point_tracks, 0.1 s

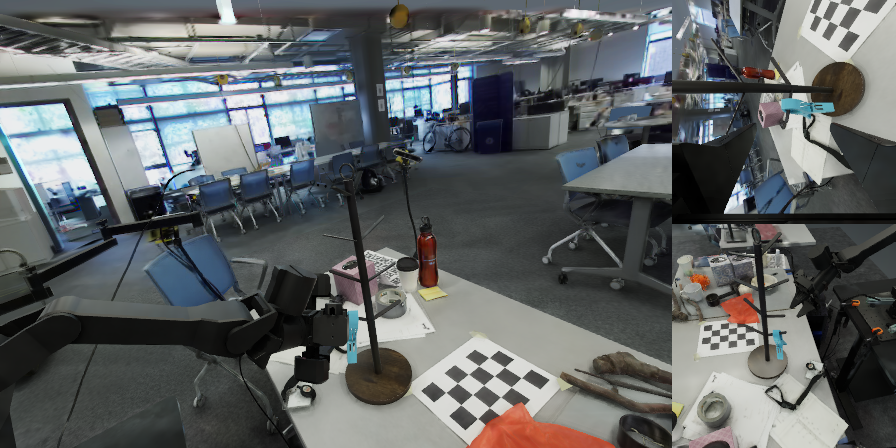R -11 199 612, 47 19 86, -1 98 -20, 86. Camera 631, -16 -93 -32
0: (296.1, 328.5, 0.508)
1: (331.1, 295.1, 0.622)
2: (330.4, 349.4, 0.601)

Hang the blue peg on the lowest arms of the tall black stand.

done
